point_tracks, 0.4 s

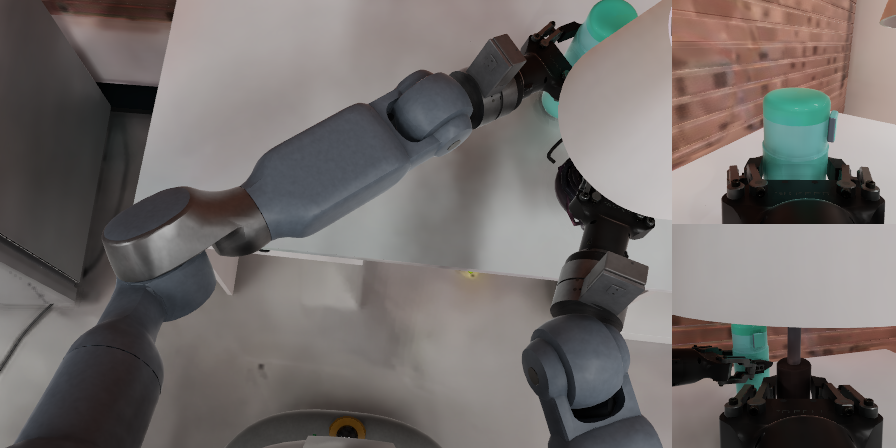R 358 -93 839, 38 -80 46, 92 37 -12, 35. L 363 -243 932, 84 -37 38, 49 83 -27, 64. Camera 967, 0 -30 -95
0: (608.3, 226.8, 0.784)
1: (606.0, 140.6, 0.842)
2: (649.1, 156.5, 0.836)
10: (537.5, 71.2, 0.886)
11: (620.3, 69.9, 0.920)
12: (583.8, 22.7, 0.943)

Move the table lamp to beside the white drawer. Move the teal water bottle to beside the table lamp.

0: (608.3, 226.6, 0.784)
1: (619.6, 145.4, 0.840)
2: (635.3, 151.2, 0.838)
10: (537.8, 71.3, 0.886)
11: (628.0, 80.6, 0.917)
12: (576.3, 13.4, 0.948)
